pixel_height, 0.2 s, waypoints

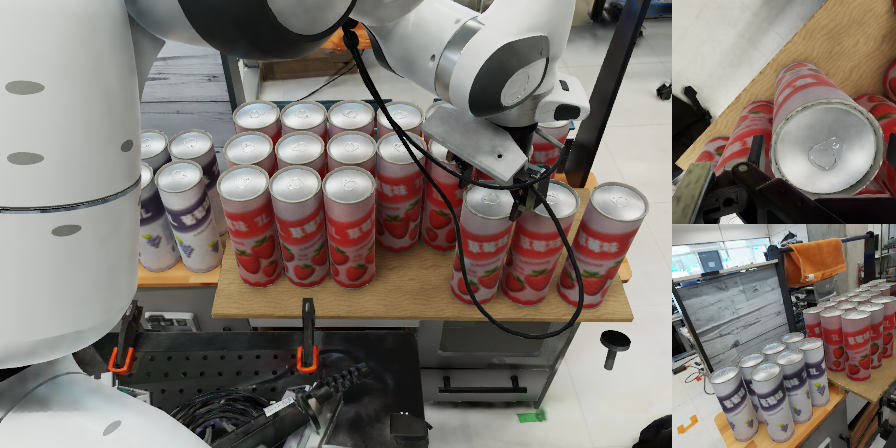R 198 637 603, -1 100 -1, -68 0 74, 88. Camera 908, -3 75 67, 100 4 0

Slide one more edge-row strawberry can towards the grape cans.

R489210252500499500501
